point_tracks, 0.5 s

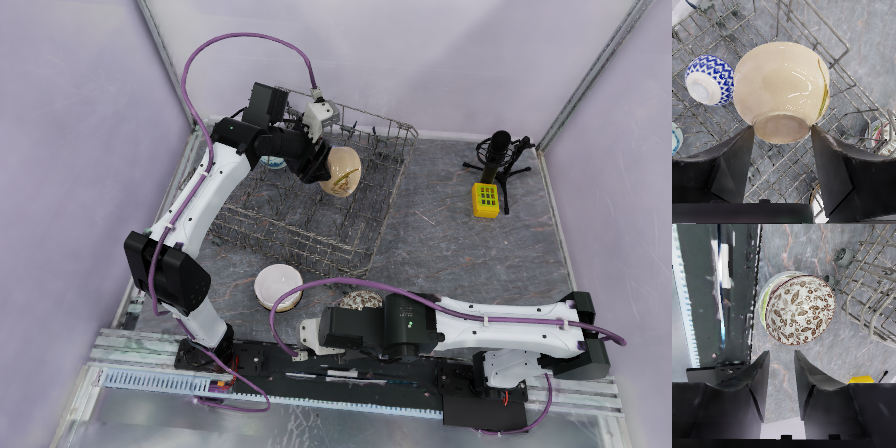R 54 210 741, -29 25 92, -10 -97 23, 26. L -32 -129 836, 72 2 69, 46 73 -50, 57. Camera 940, 1 -51 -86
0: (389.5, 332.1, 0.630)
1: (365.3, 343.7, 0.735)
2: (362.4, 319.3, 0.746)
10: (276.2, 157.4, 0.753)
11: (329.3, 177.0, 0.817)
12: (314.0, 154.0, 0.856)

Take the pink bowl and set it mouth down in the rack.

0: (376.7, 347.9, 0.657)
1: (371.5, 352.9, 0.770)
2: (367.2, 329.8, 0.779)
10: (291.9, 154.6, 0.798)
11: (333.3, 168.1, 0.882)
12: (325.7, 157.6, 0.898)
